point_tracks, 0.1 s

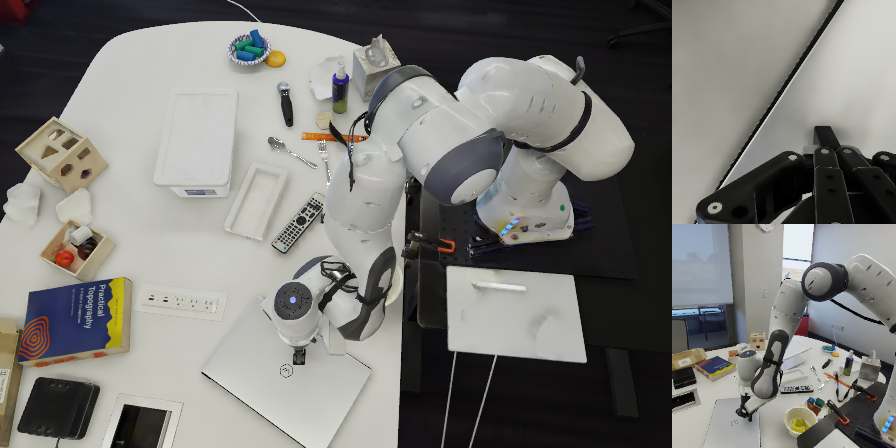R -83 291 1135, -1 45 89, -1 89 -45, 0. Camera 1176, 1 -45 -89
0: (298.9, 332.0, 1.028)
1: (302.0, 339.8, 1.140)
2: (301.6, 348.2, 1.131)

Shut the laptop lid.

0: (300.0, 328.1, 1.012)
1: (302.9, 336.8, 1.124)
2: (302.5, 345.3, 1.115)
